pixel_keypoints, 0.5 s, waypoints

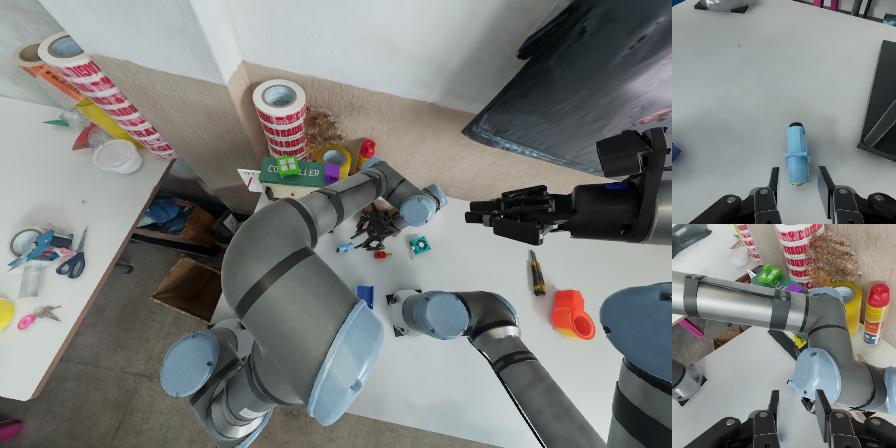R 254 -22 365, -69 -4 73, 63 -54 56, 34. L 74 67 737, -70 48 53, -35 -88 32, 36. Camera 762, 7 -38 -92

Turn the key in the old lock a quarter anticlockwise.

R740482500635495496641470504 L540505334522518412523544383
